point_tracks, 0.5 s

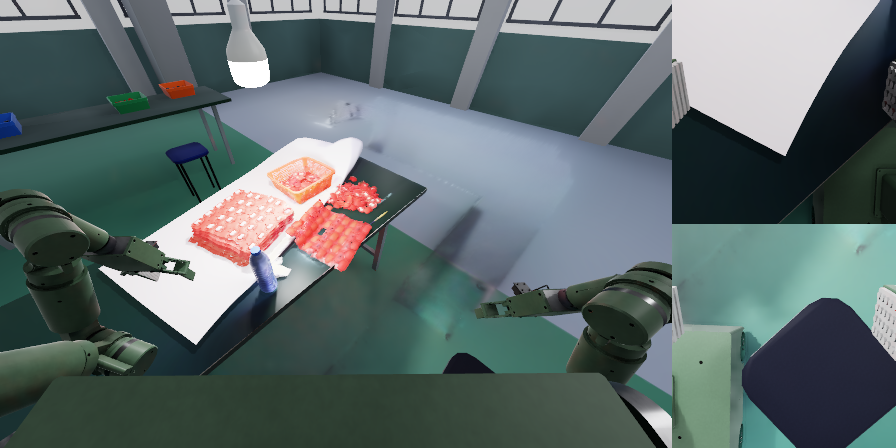R 421 238 603, -2 47 88, 100 -2 4, 85. L -436 145 616, 0 48 87, 100 -2 1, 85. Base. Camera 781, 1 -71 -70
0: (528.8, 306.9, 0.497)
1: (474.6, 314.0, 0.601)
2: (513.1, 312.6, 0.605)
10: (143.1, 262.4, 0.511)
11: (195.4, 276.9, 0.617)
12: (156.8, 277.6, 0.616)
base: (0.000, 0.000, 0.000)

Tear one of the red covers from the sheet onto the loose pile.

10: (143.0, 262.4, 0.511)
11: (195.4, 276.8, 0.616)
12: (156.6, 277.6, 0.616)
base: (0.025, -0.001, 0.001)
